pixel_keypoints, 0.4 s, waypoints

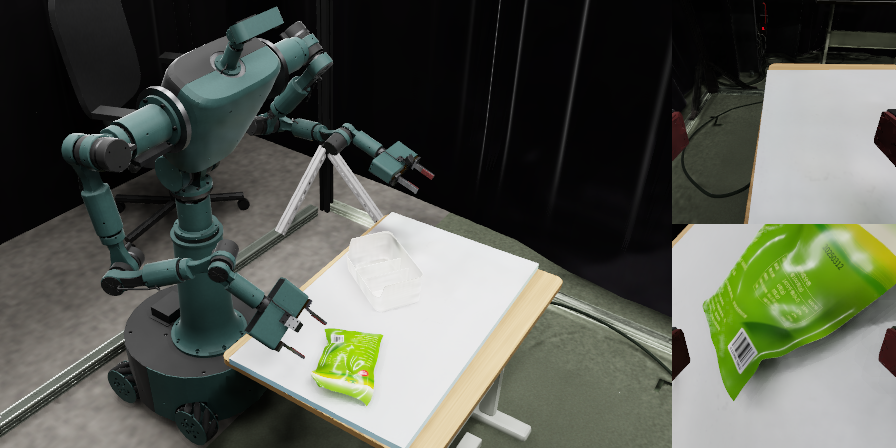R -61 272 1787, 74 59 34, -55 81 -21, 86. L 255 -124 2208, 78 57 -26, -57 46 -68, 86. Camera 1315, 0 -83 -56

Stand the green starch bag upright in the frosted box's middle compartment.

R419671467475669453457718483 L553405501577450501594428501
